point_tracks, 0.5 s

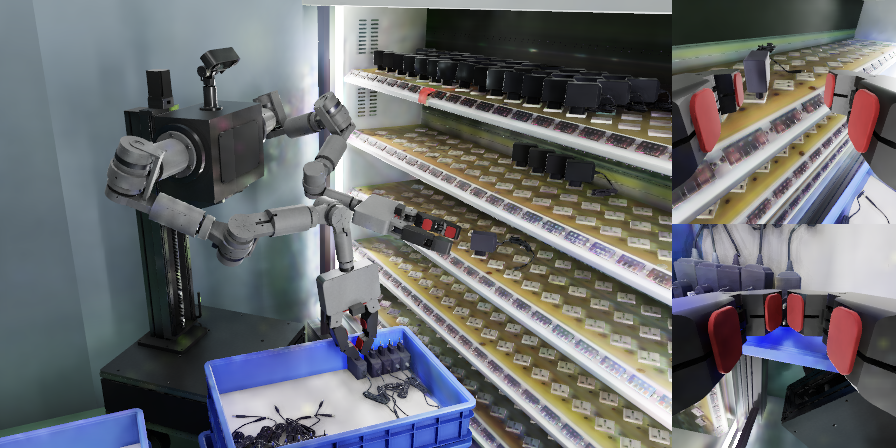R 64 384 1845, 11 90 42, -89 28 -37, 7. L 337 44 1804, 90 33 -27, -38 35 -85, 106. Camera 1076, 0 -94 -34
0: (353.2, 318.5, 1.795)
1: (361.2, 350.5, 1.850)
2: (353.3, 353.7, 1.840)
10: (412.6, 225.3, 1.836)
11: (446.1, 247.2, 1.750)
12: (455.7, 231.2, 1.857)

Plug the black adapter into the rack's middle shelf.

0: (352.0, 319.7, 1.795)
1: (359.0, 352.0, 1.849)
2: (353.2, 354.4, 1.841)
10: (405.8, 227.3, 1.810)
11: (439.3, 249.7, 1.724)
12: (449.6, 233.1, 1.832)
